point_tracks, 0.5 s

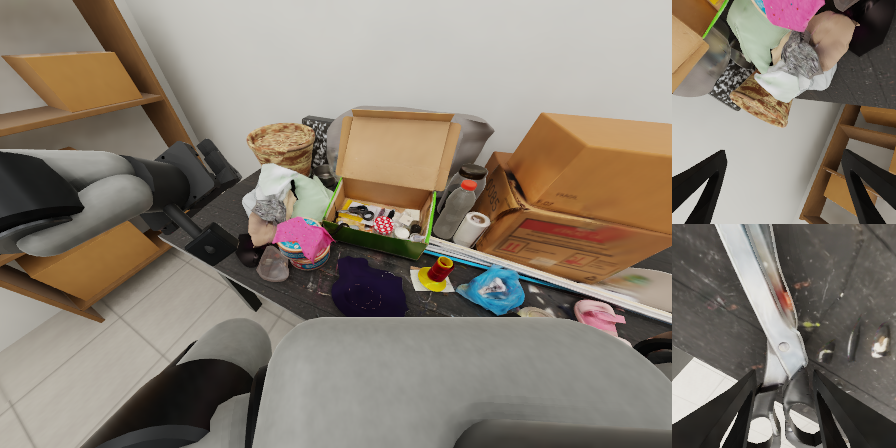R 343 309 344, 0 71 71, 98 -15 15, 45. L -204 -57 317, 1 -14 99, -82 57 9, 89. Base. Camera 509, -1 -70 -71
0: (584.8, 386.8, 0.259)
1: (508.7, 398.1, 0.339)
2: (538.1, 388.3, 0.348)
10: (141.2, 186.0, 0.198)
11: (190.7, 209.0, 0.322)
12: (239.8, 170.9, 0.312)
base: (0.000, 0.000, 0.000)

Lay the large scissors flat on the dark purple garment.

0: (601.3, 376.5, 0.244)
1: (528.1, 386.3, 0.329)
2: (537.6, 383.3, 0.331)
10: (141.1, 185.8, 0.198)
11: (190.6, 209.0, 0.322)
12: (239.8, 170.9, 0.312)
base: (0.000, 0.000, -0.001)
